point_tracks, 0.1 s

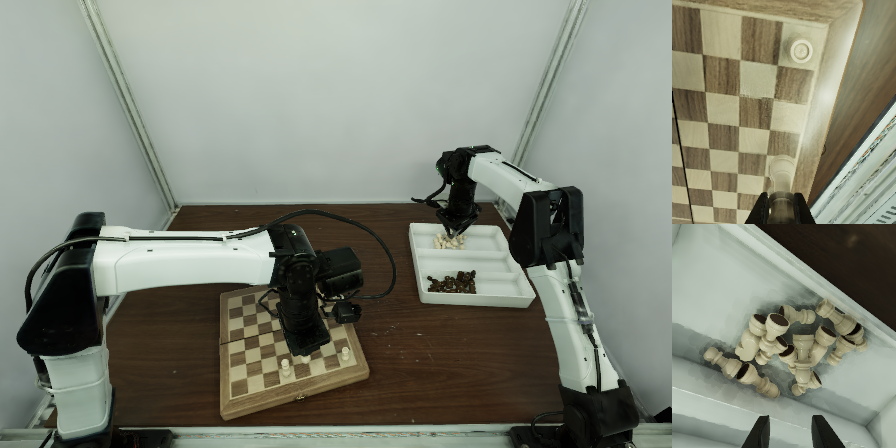R 331 24 887, 14 70 71, 86 -44 27, 28. L -57 229 590, 1 77 64, 40 58 -71, 16. Camera 656, -1 -78 -63
0: (460.8, 200.6, 0.802)
1: (448.2, 236.6, 0.880)
2: (461.2, 229.0, 0.893)
10: (300.0, 308.5, 0.514)
11: (308.6, 355.7, 0.578)
12: (302.2, 339.2, 0.603)

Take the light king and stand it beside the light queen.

0: (462.3, 199.9, 0.803)
1: (450.7, 235.7, 0.882)
2: (463.4, 228.0, 0.894)
10: (299.9, 310.6, 0.516)
11: (304.7, 355.0, 0.584)
12: (301.2, 345.5, 0.598)
